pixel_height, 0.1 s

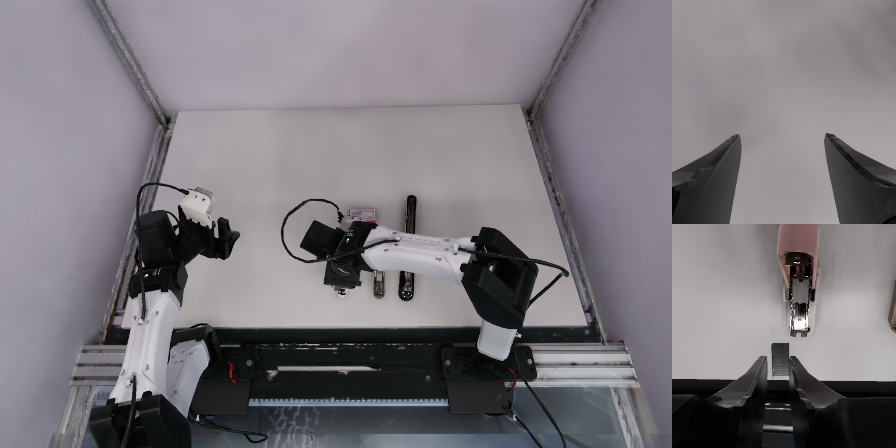R -24 882 339, -11 95 30, 98 15 -12, 12. L -284 797 436, 38 43 82, 91 0 -41, 59. Camera 957, -3 87 49, 100 3 0

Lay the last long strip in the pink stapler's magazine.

R341280063502502497495 L222228161500500500501
